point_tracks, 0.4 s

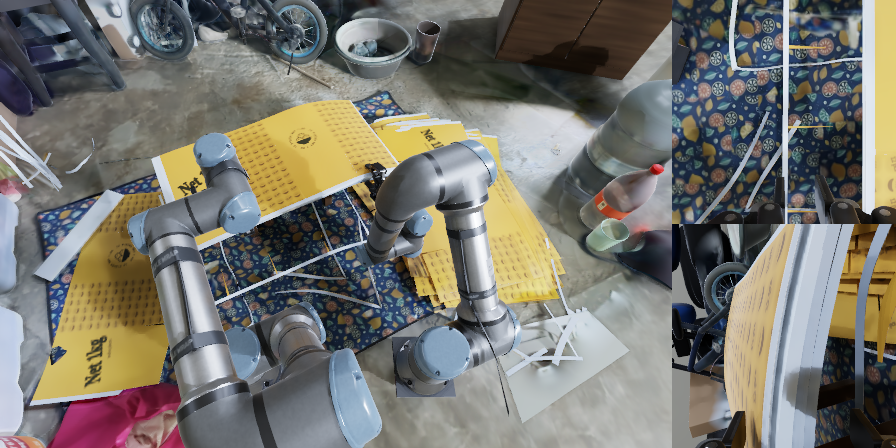R 112 -177 1245, -45 -57 69, 2 76 65, 72. L -237 12 938, -1 50 87, -43 -78 45, 24. Camera 1208, 0 -50 -86
0: (386.1, 191.2, 1.162)
1: (367.9, 162.8, 1.215)
2: (367.1, 184.9, 1.275)
10: (236.9, 203.9, 0.834)
11: (245.0, 222.1, 0.948)
12: (250.2, 235.0, 0.928)

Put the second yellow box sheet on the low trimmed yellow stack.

0: (385.4, 190.8, 1.167)
1: (367.4, 162.5, 1.220)
2: (366.5, 184.5, 1.279)
10: (236.4, 203.2, 0.833)
11: (244.6, 221.5, 0.947)
12: (249.9, 234.4, 0.927)
